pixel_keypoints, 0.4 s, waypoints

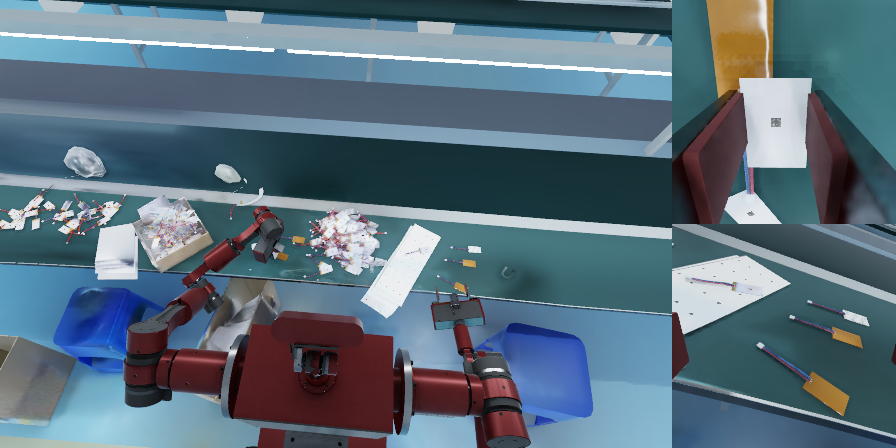R 409 234 1293, 7 -60 79, 96 -17 -22, 92. L -254 119 1463, -2 53 85, -36 79 -50, 26. Camera 1335, 1 -53 -84

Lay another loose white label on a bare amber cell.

R621639500598601500631595500 L442520498444547501448537496
